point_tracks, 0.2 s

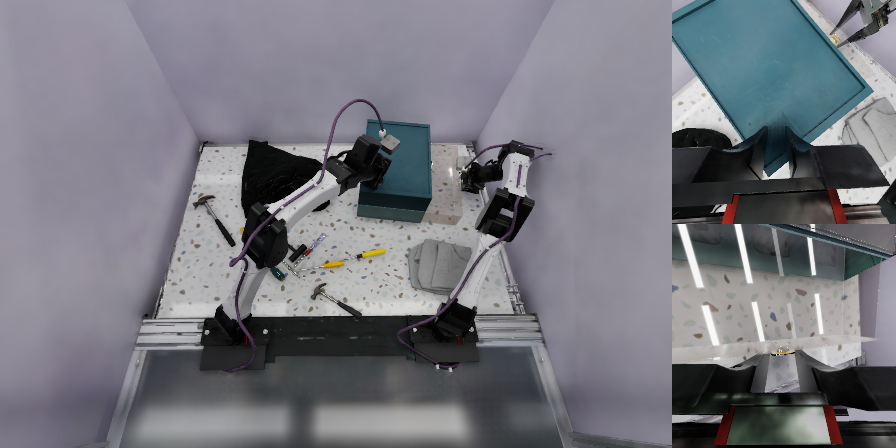R 453 -149 1128, -64 6 77, 16 -97 21, 40. L 131 -150 987, 55 -22 81, 73 60 -33, 26. Camera 964, 0 -49 -87
0: (493.7, 177.5, 1.036)
1: (459.2, 190.9, 1.122)
2: (460.5, 175.5, 1.134)
10: (358.7, 181.3, 0.890)
11: (382.7, 181.1, 0.979)
12: (371.5, 173.3, 0.994)

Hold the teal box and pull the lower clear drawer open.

0: (493.7, 177.5, 1.036)
1: (459.0, 193.5, 1.120)
2: (460.7, 173.0, 1.137)
10: (358.3, 183.1, 0.897)
11: (381.6, 183.7, 0.987)
12: (370.7, 176.0, 1.003)
